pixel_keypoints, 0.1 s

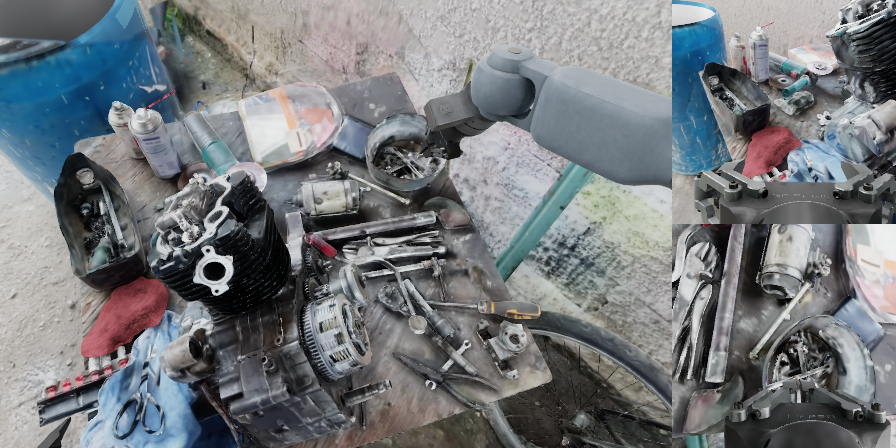R 175 -140 954, -22 21 95, -30 -94 13, 5. L -398 245 626, 18 -40 90, 98 17 -12, 103. Camera 901, 0 -49 -87

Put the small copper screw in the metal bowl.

R611349529587388528585375527
